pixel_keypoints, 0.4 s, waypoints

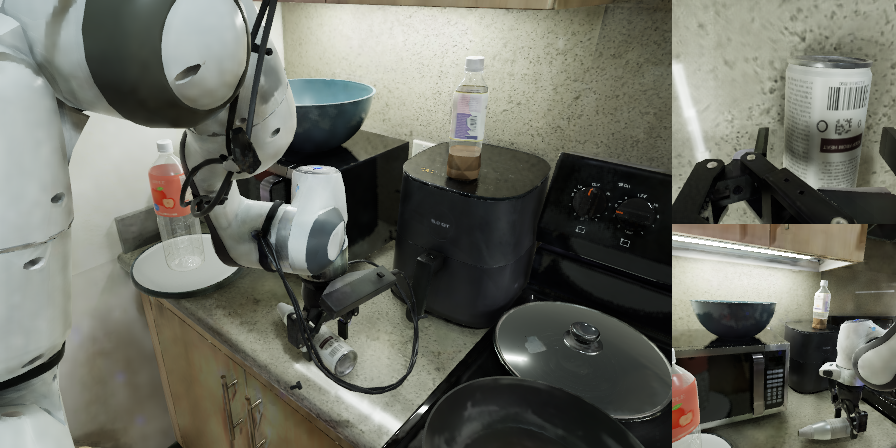R -18 225 843, 3 90 44, -76 31 -58, 80. Camera 618, 0 -89 -46

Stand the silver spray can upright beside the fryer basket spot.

R469587556506658517462695515
